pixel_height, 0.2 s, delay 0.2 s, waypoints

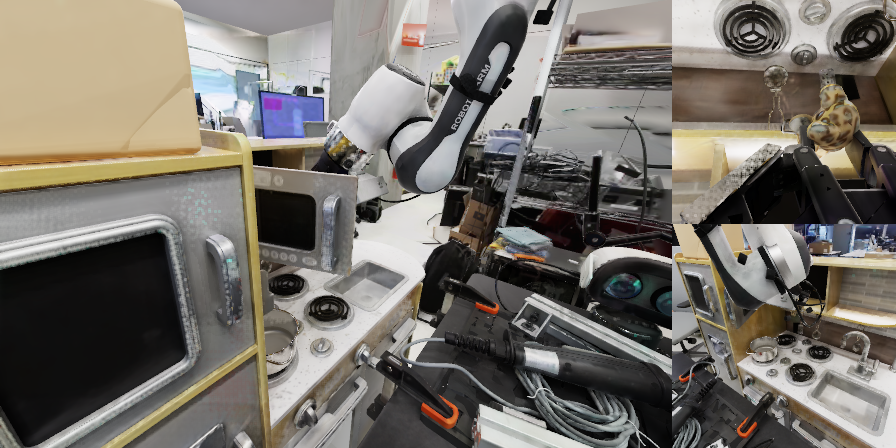R -75 200 576, -53 80 28, -53 -5 -85, 31. Camera 544, 2 36 93, 100 -5 0

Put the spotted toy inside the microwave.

R285191391511502513469
